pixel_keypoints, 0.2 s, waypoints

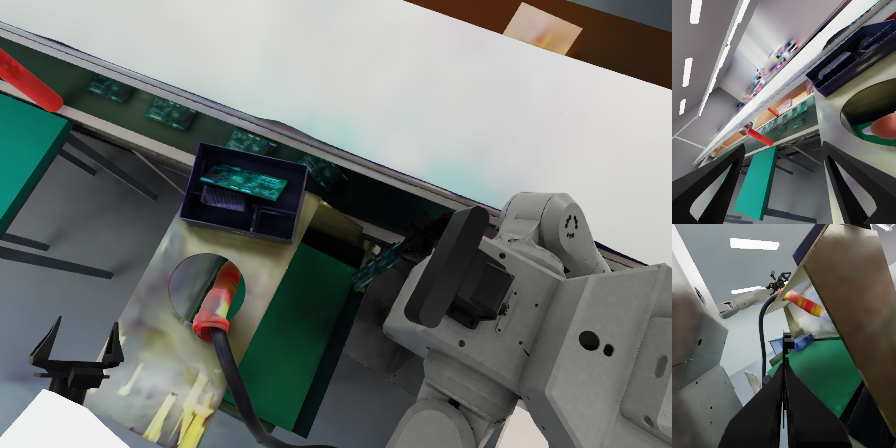R 191 79 1089, -84 35 -41, -53 -59 60, 2. L -465 190 673, 5 -92 39, 69 31 65, 89. Camera 1275, 0 -27 -96

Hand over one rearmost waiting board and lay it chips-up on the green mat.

R592518500564541503561536498 L241746511295648508227635506
